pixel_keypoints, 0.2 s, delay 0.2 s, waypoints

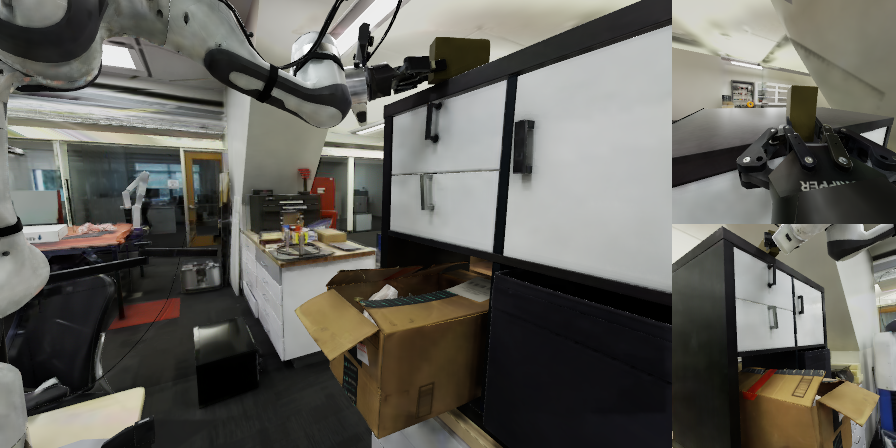R 231 -350 634, 98 -19 -2, 0 9 -100, 40. Camera 533, 0 -99 -14

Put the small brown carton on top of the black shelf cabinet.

R547289511595281504603264515
